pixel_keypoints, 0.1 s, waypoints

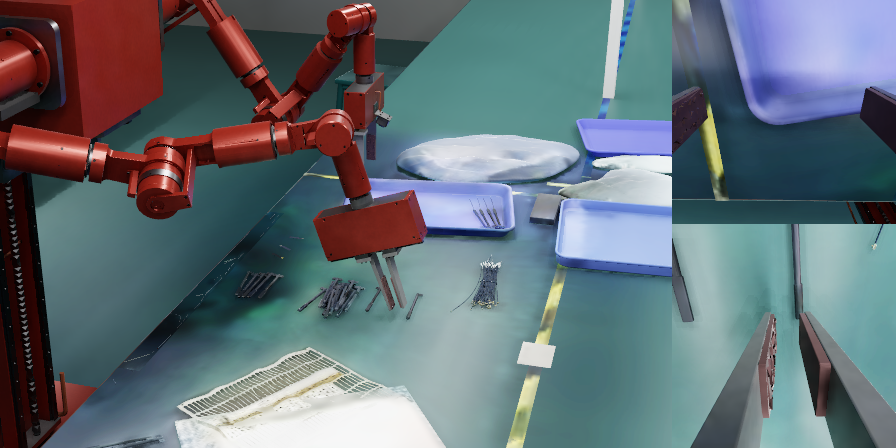R 97 122 1779, 32 91 28, 90 -20 -39, 13. L 61 -129 2280, 2 93 38, -27 37 -89, 94. Camera 831, 0 -92 -39

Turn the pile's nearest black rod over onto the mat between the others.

R523493495529598497554594494 L529324500
